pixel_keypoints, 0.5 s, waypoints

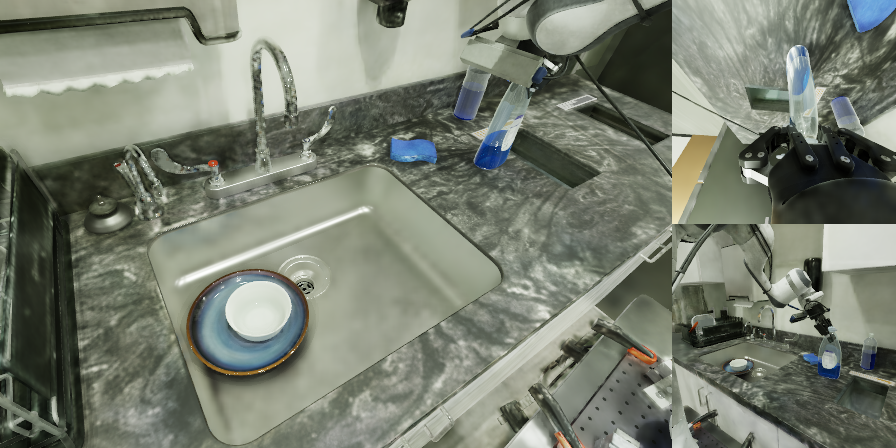R 392 -286 746, 39 36 85, -62 -58 53, 34. Camera 479, 7 -71 -70

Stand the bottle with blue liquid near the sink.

R694206470694281487685275463
